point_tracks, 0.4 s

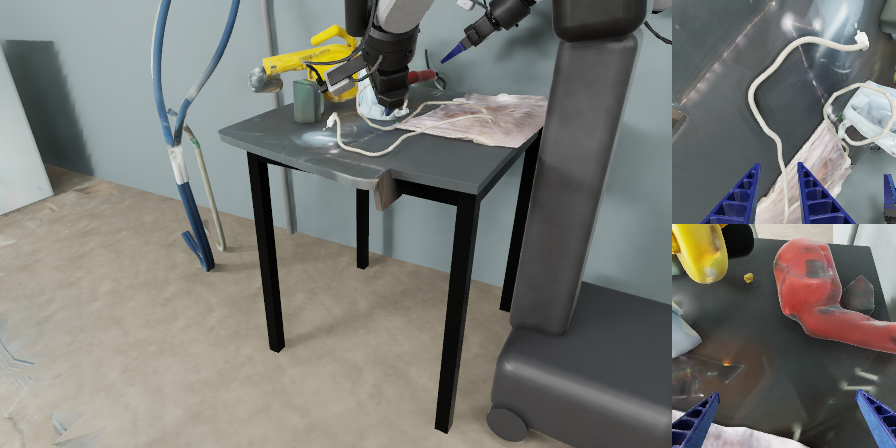R 314 -466 1356, -72 39 57, 42 -41 81, 103. L 93 -227 933, 0 37 93, -27 -89 36, 30. Camera 357, -3 -88 -47
0: (486.7, 30.7, 1.287)
1: (442.8, 60.5, 1.306)
2: (453.1, 54.5, 1.406)
10: (390.7, 63.8, 0.821)
11: (380.4, 95.9, 0.942)
12: (388.3, 116.7, 0.924)

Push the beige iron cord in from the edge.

10: (389.9, 49.4, 0.803)
11: (379.9, 83.0, 0.924)
12: (389.1, 104.0, 0.907)
